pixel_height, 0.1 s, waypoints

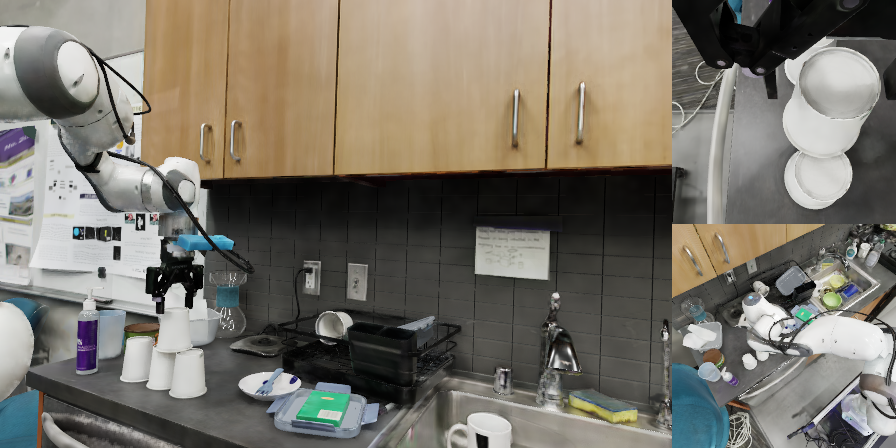R -363 202 969, 0 100 -2, 48 2 88, 78. Camera 381, 0 -1 100, 100 -3 0

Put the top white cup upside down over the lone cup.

R176318159503499500485
